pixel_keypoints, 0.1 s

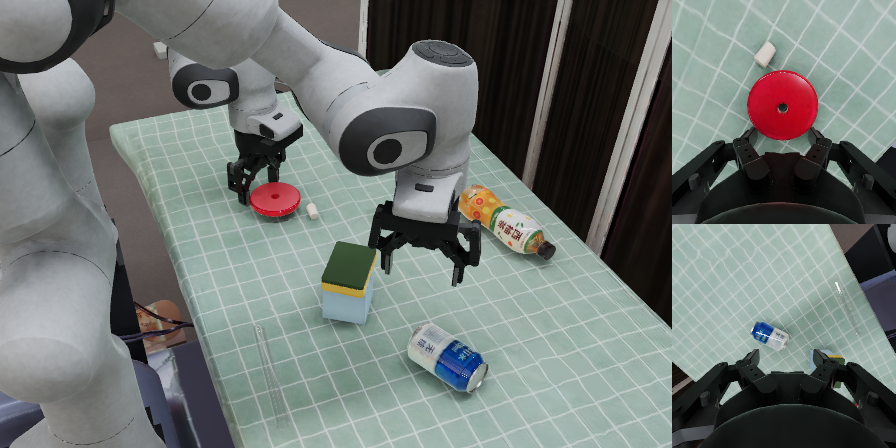R 117 67 1027, 0 77 63, -97 -16 20, 85. L -149 -66 1464, 0 78 63, -59 51 -63, 77. Camera 901, 0 -77 -63

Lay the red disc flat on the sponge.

R592470500625583499546562500 L420373500410466502438434498
